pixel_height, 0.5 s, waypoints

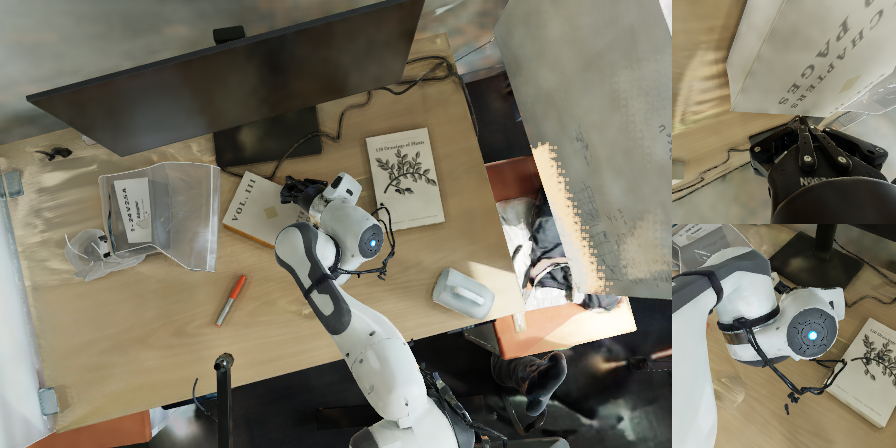R -122 1364 221, -54 71 46, -84 -46 -28, 0. Camera 1408, -1 100 9, 100 1 0

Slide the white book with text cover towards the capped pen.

R283185026501500501500
